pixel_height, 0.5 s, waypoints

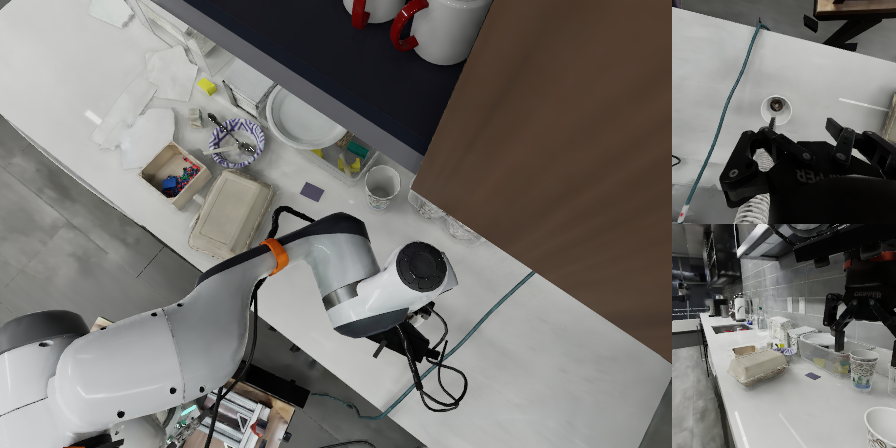R 110 904 104, 0 100 -2, -90 1 43, 88. Camera 1125, 0 96 29, 100 0 0

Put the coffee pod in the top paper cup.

R385301219502499500501
